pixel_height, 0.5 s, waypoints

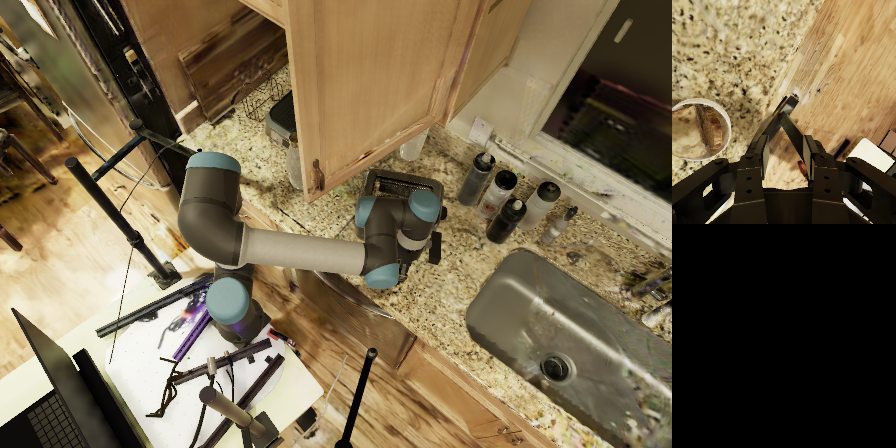R 171 1215 473, -12 96 -24, -18 -26 -95, 31. Camera 1435, 0 89 46, 100 0 0

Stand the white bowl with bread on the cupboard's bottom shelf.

R387260184499562476501
